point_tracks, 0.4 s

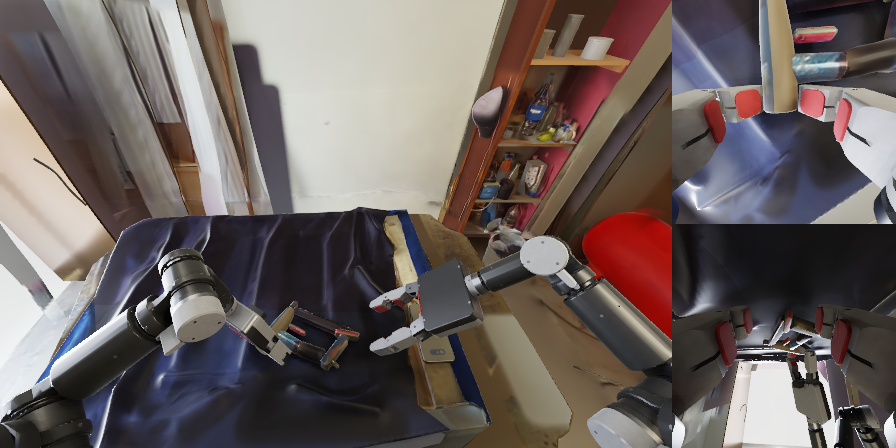R 105 265 749, -68 51 54, -10 66 -75, 99. L -179 319 759, 12 61 78, 82 38 -42, 18. Base. Camera 986, 1 -75 -66
0: (415.1, 310.7, 0.685)
1: (376.7, 306.8, 0.794)
2: (376.9, 349.4, 0.705)
10: (251.4, 331.0, 0.665)
11: (272.6, 350.1, 0.751)
12: (262.1, 342.1, 0.767)
base: (0.000, 0.000, 0.000)

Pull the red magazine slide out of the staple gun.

0: (411.9, 319.9, 0.696)
1: (370.2, 317.7, 0.782)
2: (369.3, 345.2, 0.725)
10: (251.3, 331.1, 0.665)
11: (270.3, 348.4, 0.754)
12: (264.1, 343.7, 0.764)
